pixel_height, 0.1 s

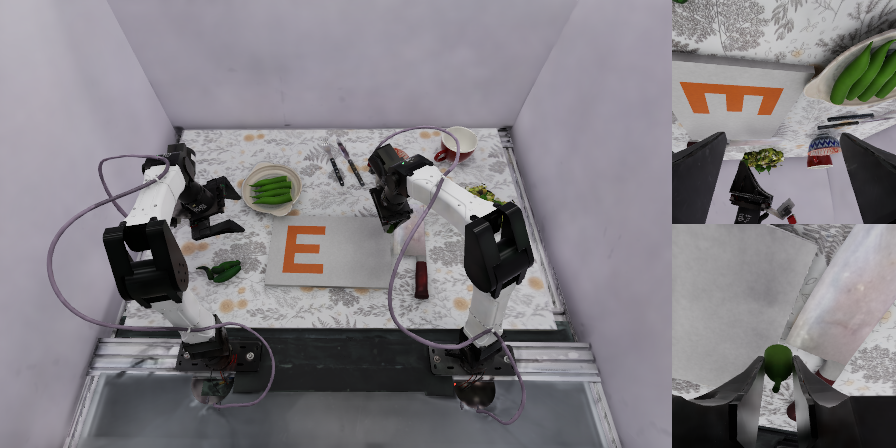R 127 838 518, -8 96 25, 95 0 30, 21. L -272 801 532, 27 96 13, -22 -7 97, 93. Camera 934, -1 85 53, 100 2 0

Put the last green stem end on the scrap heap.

R407220101501508499493 L236214134500500500501
